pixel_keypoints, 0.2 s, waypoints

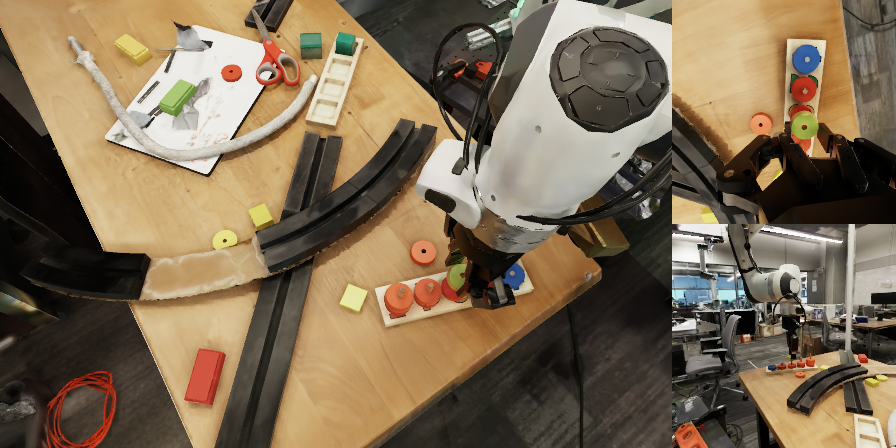R 160 66 571, 0 45 89, 23 87 -44, 35. Camera 606, -1 -45 -89

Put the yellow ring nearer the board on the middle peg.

R650522509621570494626591521
